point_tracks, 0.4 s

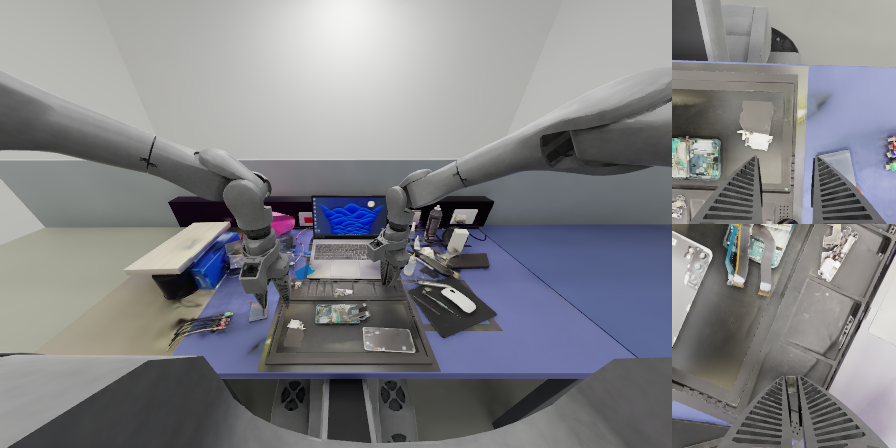R 186 217 691, -1 87 50, -44 -45 78, 10. L -174 228 544, 0 87 50, -100 2 -3, 56. Base. Camera 573, 0 -86 -51
0: (391.6, 257.7, 0.631)
1: (389.3, 286.0, 0.679)
2: (384.0, 280.3, 0.703)
10: (268.3, 272.2, 0.485)
11: (262.7, 303.3, 0.543)
12: (289.1, 302.4, 0.545)
base: (0.000, 0.000, 0.000)

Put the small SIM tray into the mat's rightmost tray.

0: (391.7, 259.7, 0.638)
1: (389.1, 287.3, 0.687)
2: (384.4, 282.3, 0.708)
10: (268.3, 272.2, 0.485)
11: (262.4, 303.3, 0.543)
12: (289.4, 302.4, 0.545)
